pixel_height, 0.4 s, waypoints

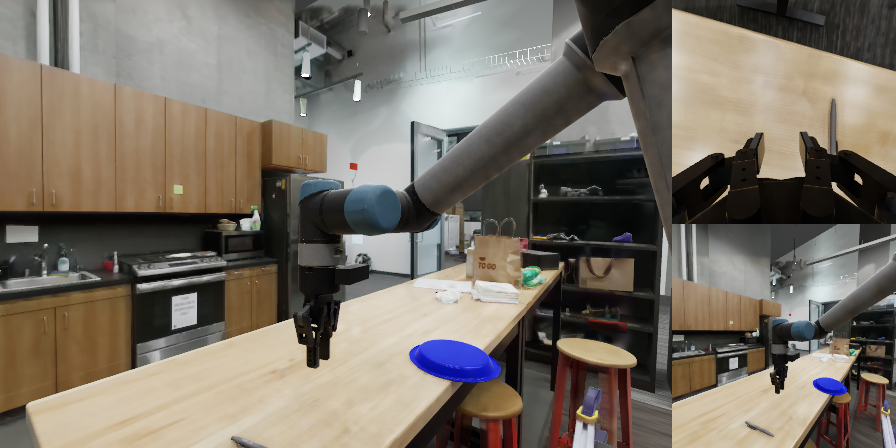R -26 251 565, 1 100 -7, -43 -6 -90, 33. Camera 386, 0 4 100, 100 -2 0

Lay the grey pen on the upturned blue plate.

R271392093508496501501
